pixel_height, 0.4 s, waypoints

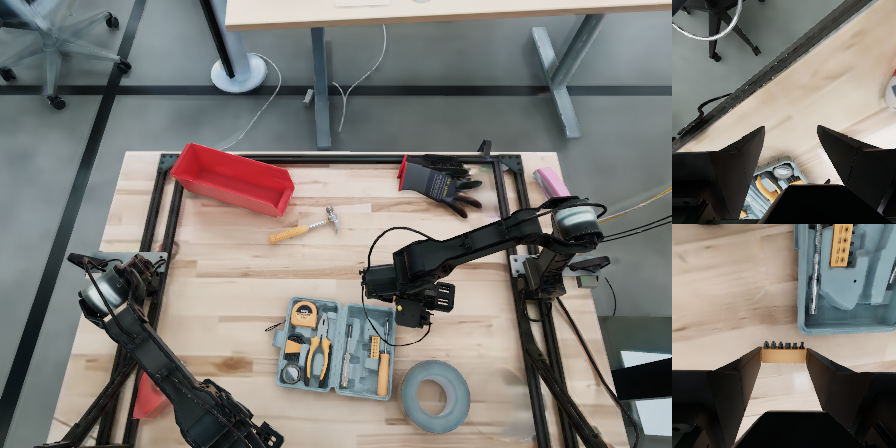R 144 970 272, 0 100 -1, -98 0 19, 47. L -197 937 16, 0 100 0, -83 0 56, 65. Camera 1014, -1 90 43, 100 2 0

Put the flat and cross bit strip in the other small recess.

R406299053498591500487 L244421077500500500499
